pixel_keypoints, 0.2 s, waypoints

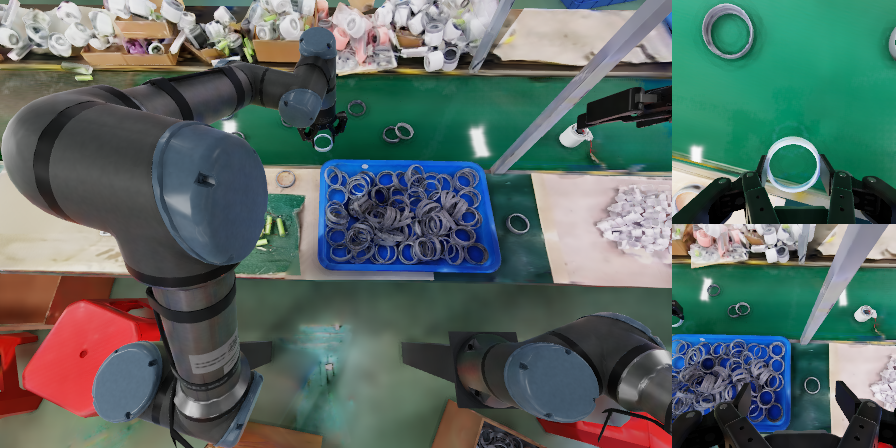R 414 -155 437, 0 -8 100, 100 -2 0, 88. L -40 -248 863, -1 37 93, 97 -24 10, 58. Camera 756, 0 -37 -93

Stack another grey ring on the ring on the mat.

L469334430479378438466382442
